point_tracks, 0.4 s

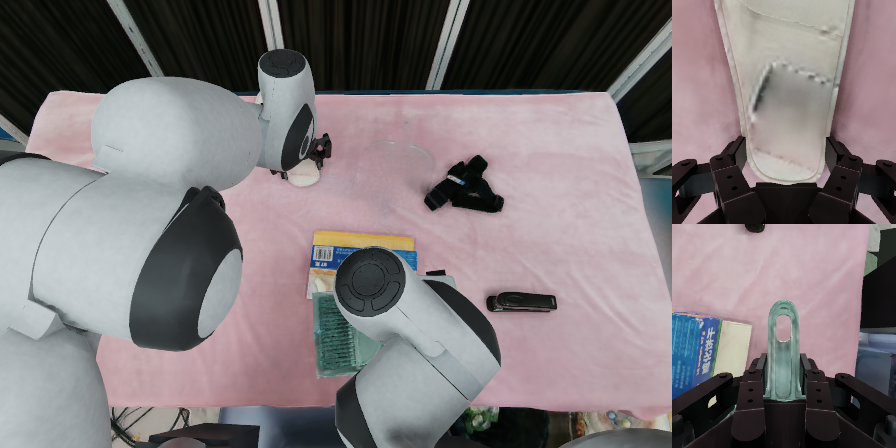R 107 167 693, 23 35 91, 7 93 -37, 26. L -76 -121 933, 1 37 93, 95 -31 11, 66. Camera 834, -1 -37 -93
0: (393.3, 314.4, 0.584)
1: (399.6, 311.5, 0.701)
2: (403.2, 340.1, 0.684)
10: (296.3, 139.3, 0.821)
11: (320.0, 163.7, 0.938)
12: (283.0, 175.0, 0.928)

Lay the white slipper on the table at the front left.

0: (393.1, 331.5, 0.573)
1: (400.4, 334.9, 0.685)
2: (401.0, 347.8, 0.678)
10: (296.5, 141.1, 0.822)
11: (311.8, 168.0, 0.936)
12: (292.2, 174.0, 0.931)
